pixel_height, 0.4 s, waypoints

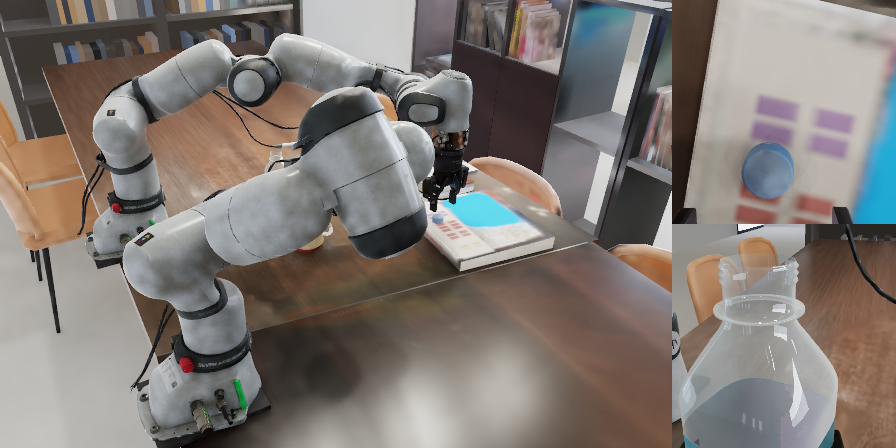R -143 639 1215, -67 26 70, 73 1 69, 59. L 285 752 1321, 1 100 0, 83 -1 56, 66. Camera 838, 0 52 85, 100 0 0

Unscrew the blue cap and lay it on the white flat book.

R275185202501499500461 L443200103500498501499
